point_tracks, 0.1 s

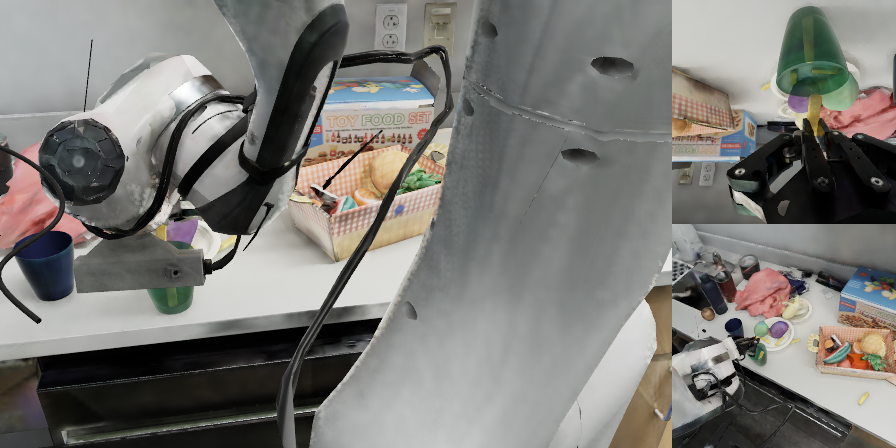R -236 -9 821, -9 12 99, -99 7 -10, 12. Camera 727, 0 -87 -49
0: (139.6, 203.3, 0.702)
1: (172.0, 216.5, 0.822)
2: (147.9, 218.1, 0.819)

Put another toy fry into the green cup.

0: (140.4, 204.8, 0.698)
1: (168.1, 218.7, 0.817)
2: (152.5, 219.6, 0.815)
